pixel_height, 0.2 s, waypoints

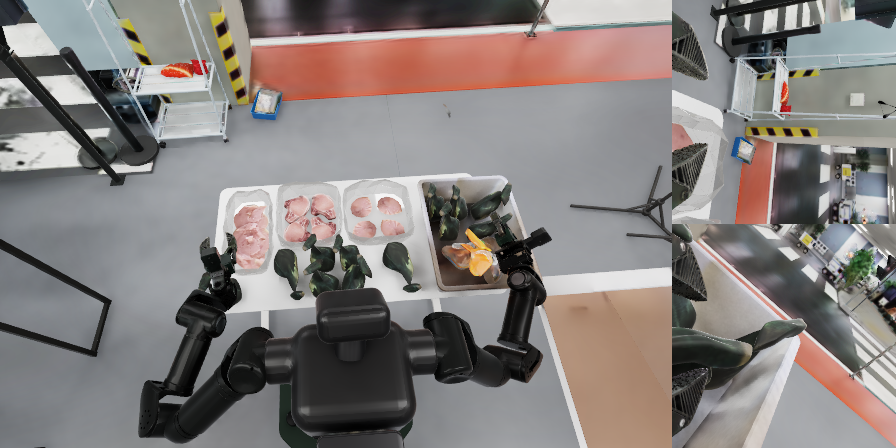R 619 1192 693, 13 37 92, 68 65 -35, 59. L -421 1092 565, -30 27 92, 95 1 31, 57. Camera 1374, -1 87 49, 100 1 0

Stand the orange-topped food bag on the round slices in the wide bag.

R499219185500500500501 L218236282500500500501
